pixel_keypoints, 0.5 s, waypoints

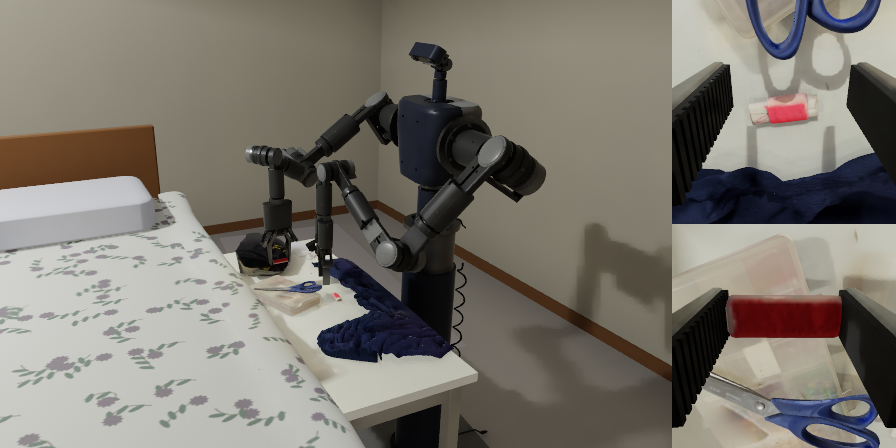R -179 114 1962, 1 94 34, 90 -16 41, 50. L -36 165 1895, 0 94 34, -23 -33 92, 53. Camera 879, 0 -94 -34

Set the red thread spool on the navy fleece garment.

R454509530447563528461557531 L489527501486573503492589499
